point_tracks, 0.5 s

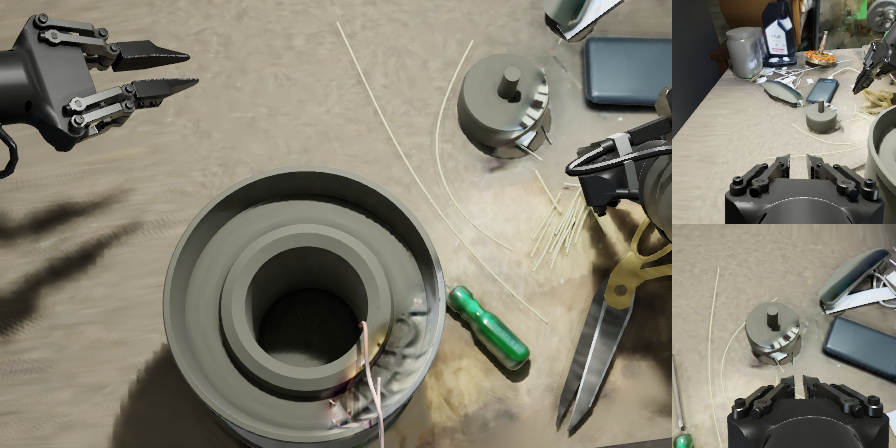R 213 -61 853, -12 -19 97, 92 -38 4, 12. L -116 -114 757, 77 -18 62, 37 91 -20, 20. Camera 871, 0 -31 -95
0: (650.6, 172.3, 0.736)
1: (572.2, 158.8, 0.852)
2: (607.2, 144.3, 0.853)
10: (27.2, 85.6, 0.683)
11: (189.6, 95.0, 0.753)
12: (171.4, 47.4, 0.761)

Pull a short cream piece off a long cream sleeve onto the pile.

0: (585.1, 220.3, 0.735)
1: (530.4, 248.4, 0.853)
2: (558.0, 224.0, 0.856)
10: (205.0, 24.6, 0.738)
11: (328.9, 103.6, 0.803)
12: (334.4, 58.1, 0.814)
